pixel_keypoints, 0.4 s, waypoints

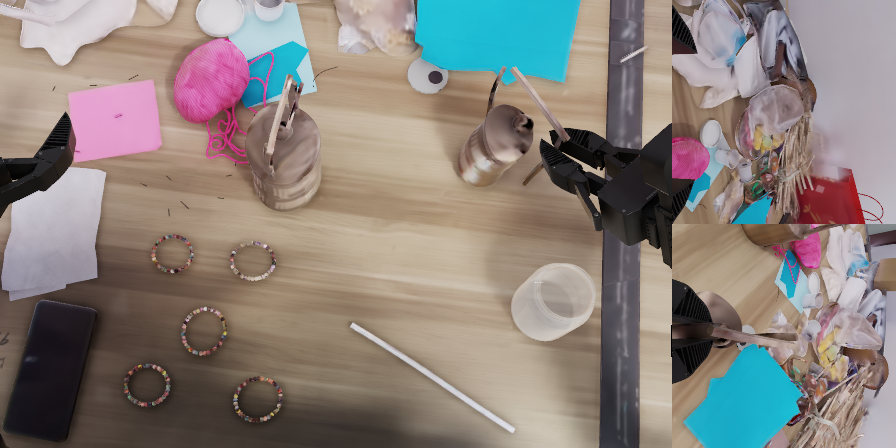R 247 -86 873, -54 -50 68, 75 -65 12, 11. L -317 -137 819, 37 -78 51, 92 38 -10, 94. Camera 974, 0 -30 -96

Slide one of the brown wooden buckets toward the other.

R779502489695421494709406491
